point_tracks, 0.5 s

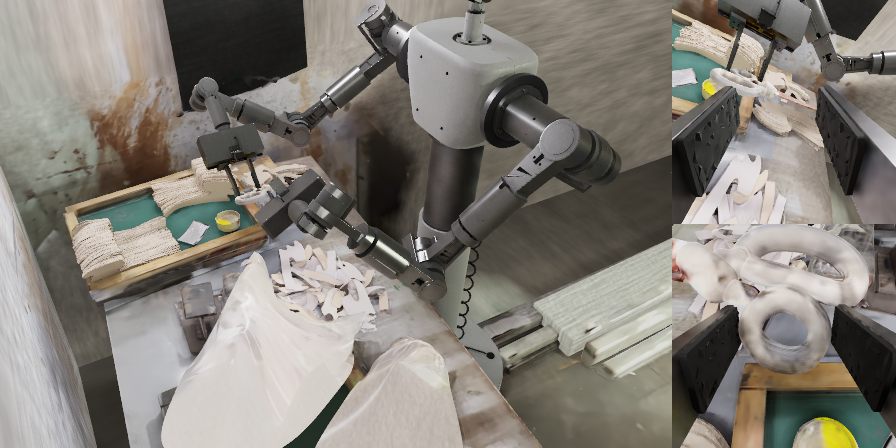R -242 -96 1684, 38 91 -15, -87 30 -39, 52. L -134 -84 1467, -29 -29 91, 77 -64 4, 44. Camera 1126, 0 -80 -60
0: (232.1, 149.6, 1.702)
1: (259.7, 185.2, 1.698)
2: (235.3, 192.4, 1.669)
10: (291.0, 201.8, 1.358)
11: (290.2, 180.2, 1.469)
12: (269.6, 197.2, 1.466)

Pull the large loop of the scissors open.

0: (232.1, 149.6, 1.702)
1: (252.8, 187.3, 1.690)
2: (242.3, 190.4, 1.678)
10: (268.8, 204.9, 1.464)
11: (264.8, 176.0, 1.560)
12: (262.0, 199.2, 1.583)
